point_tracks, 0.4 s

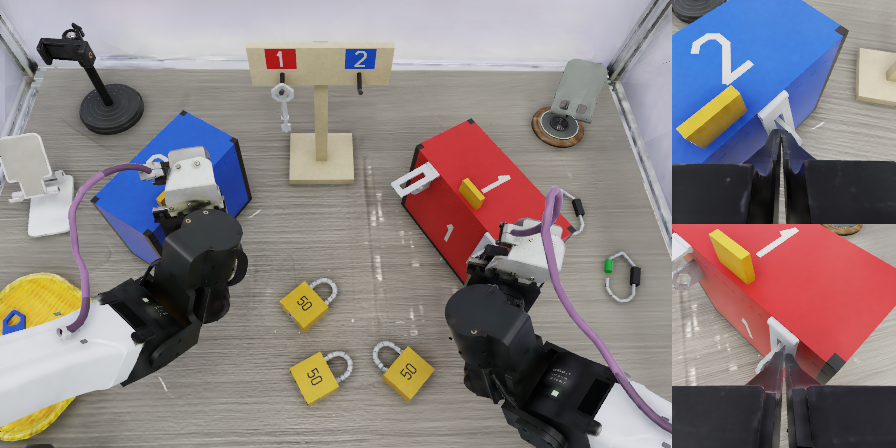R 195 46 641, 24 -70 68, 97 23 -10, 0. L -177 -22 674, -21 -69 69, 98 -17 12, 0. Camera 720, 2 -48 -88
0: (484.7, 339.6, 0.560)
1: (480.4, 258.0, 0.642)
2: (495.9, 261.7, 0.640)
10: (207.3, 275.3, 0.590)
11: (212.4, 206.5, 0.675)
12: (197.5, 208.9, 0.673)

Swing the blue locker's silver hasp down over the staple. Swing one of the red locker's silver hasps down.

0: (489.0, 335.6, 0.562)
1: (481.4, 255.3, 0.645)
2: (497.0, 258.6, 0.643)
10: (202.3, 270.8, 0.594)
11: (207.2, 202.3, 0.678)
12: (192.3, 204.8, 0.676)
